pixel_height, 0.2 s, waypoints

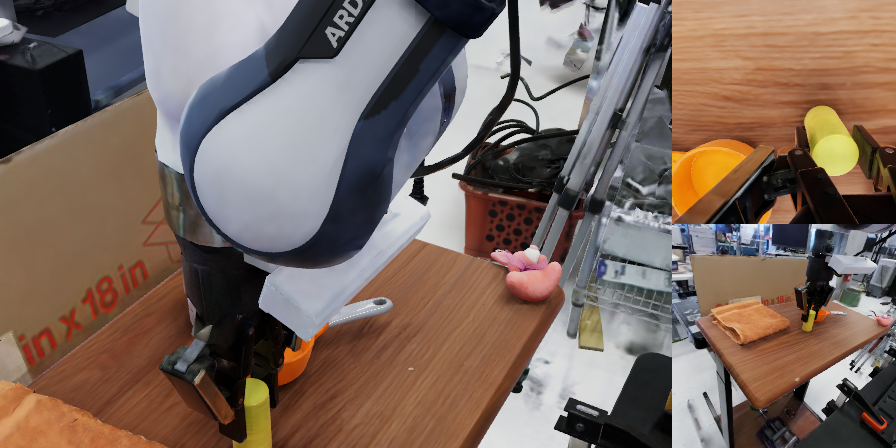R -64 447 454, 0 100 0, -53 0 -85, 37. Camera 491, 0 53 85, 100 0 0

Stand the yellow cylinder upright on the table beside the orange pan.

R251405047500500500512
